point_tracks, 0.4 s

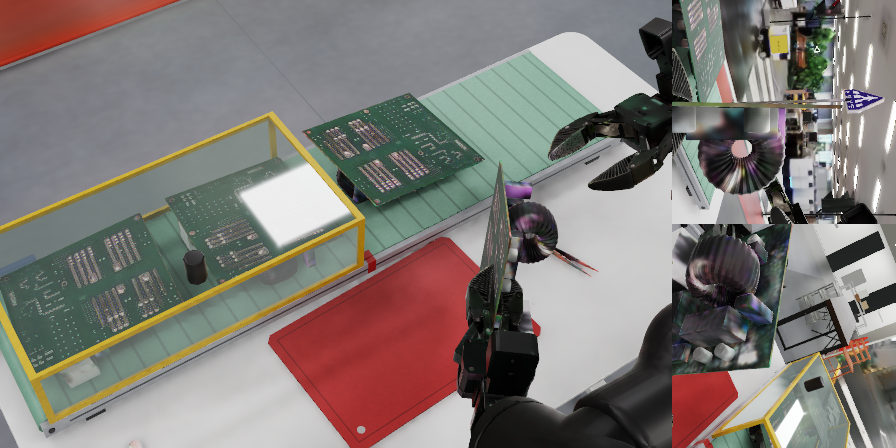R 290 -59 1242, -86 50 -11, -35 -42 84, 93. L 194 63 1174, 10 -75 66, 99 10 -4, 2. Camera 1128, 0 -65 -76
0: (635.5, 133.5, 1.255)
1: (583.7, 195.9, 1.195)
2: (536.5, 162.9, 1.290)
10: (494.8, 356.9, 1.095)
11: (502.9, 276.1, 1.174)
12: (485.0, 274.2, 1.175)

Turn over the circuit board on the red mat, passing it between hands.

0: (635.6, 133.5, 1.255)
1: (583.9, 196.0, 1.195)
2: (536.5, 162.8, 1.290)
10: (498.2, 355.6, 1.092)
11: (506.7, 270.2, 1.164)
12: (493.1, 275.8, 1.176)
